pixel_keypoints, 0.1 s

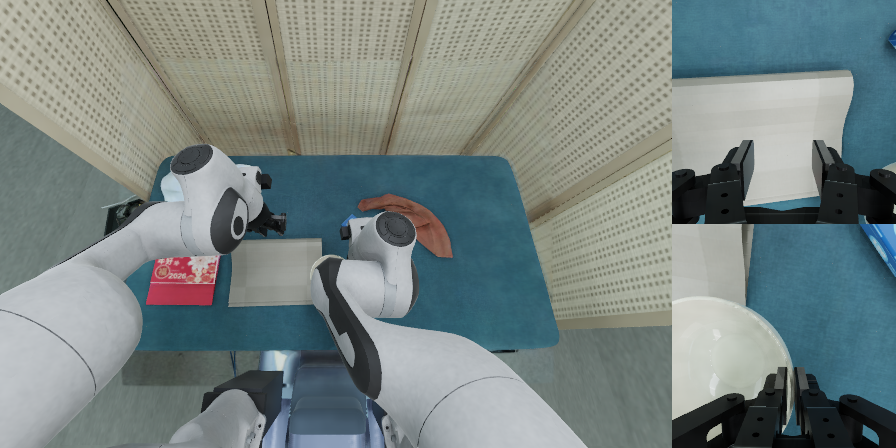R 43 133 730, -17 39 91, 97 -10 22, 5. L -174 18 708, 16 37 92, 99 -5 -15, 38. Camera 877, 1 -37 -93

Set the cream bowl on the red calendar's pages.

R518538510505557511511556508 L416483500447509499425511501
